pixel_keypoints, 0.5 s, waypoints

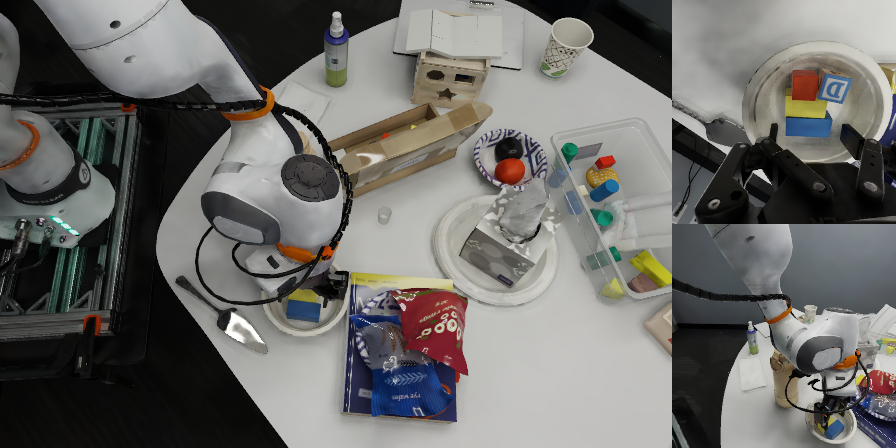R -58 131 875, -8 54 84, 99 13 2, 74. Camera 909, 0 -43 -90

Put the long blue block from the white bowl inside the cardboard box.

R474580529448621525496630524
